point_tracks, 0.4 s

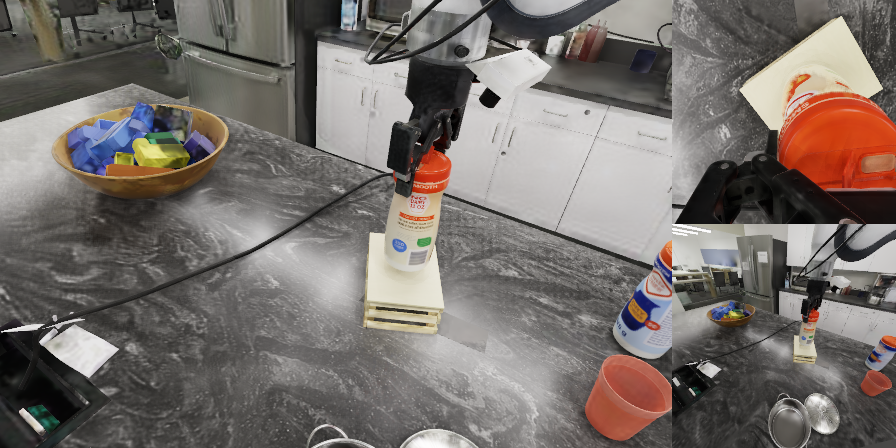R 114 -59 596, -5 80 59, -63 43 -64, 77. Camera 517, 5 -80 -59
0: (435.9, 94.8, 0.525)
1: (436.4, 168.4, 0.627)
2: (400.4, 194.6, 0.565)

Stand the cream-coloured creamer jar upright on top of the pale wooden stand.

0: (436.7, 100.8, 0.529)
1: (430.0, 178.0, 0.618)
2: (408.8, 193.6, 0.581)
